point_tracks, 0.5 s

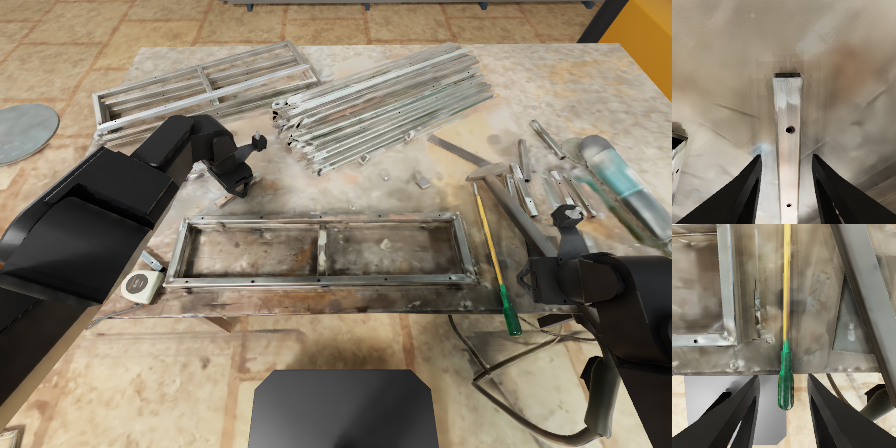R 333 93 502, -1 17 99, 100 -1 1, 37. L -236 -85 717, 1 49 87, 70 62 -35, 39. Base. Camera 592, 0 -50 -87
0: (595.4, 280.5, 0.384)
1: (516.8, 279.3, 0.502)
2: (550.6, 278.9, 0.503)
10: (220.8, 154.0, 0.613)
11: (245.2, 196.0, 0.707)
12: (230.7, 181.8, 0.728)
base: (0.000, 0.000, 0.000)

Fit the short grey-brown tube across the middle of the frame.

0: (595.4, 280.5, 0.384)
1: (516.5, 279.2, 0.502)
2: (550.8, 278.9, 0.503)
10: (220.7, 153.9, 0.612)
11: (240.3, 191.1, 0.713)
12: (235.5, 186.3, 0.721)
